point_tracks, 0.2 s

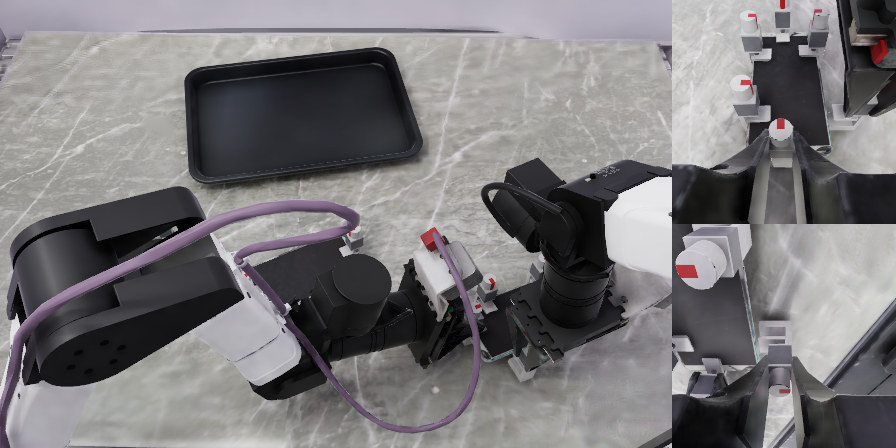R 218 144 695, 19 57 80, 37 71 -60, 17. L 159 110 728, 93 -15 35, 34 71 -62, 16. Camera 711, 0 -57 -82
0: (539.9, 303.1, 0.599)
1: (522.9, 339.9, 0.707)
2: (541.6, 368.1, 0.684)
10: (379.5, 339.9, 0.686)
11: (480.1, 330.9, 0.717)
12: (465.1, 306.0, 0.739)

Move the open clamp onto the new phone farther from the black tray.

0: (533.1, 289.7, 0.607)
1: (521.2, 334.6, 0.709)
2: (531.1, 349.2, 0.697)
10: (379.6, 340.0, 0.686)
11: (476.7, 325.1, 0.722)
12: (468.4, 311.4, 0.734)
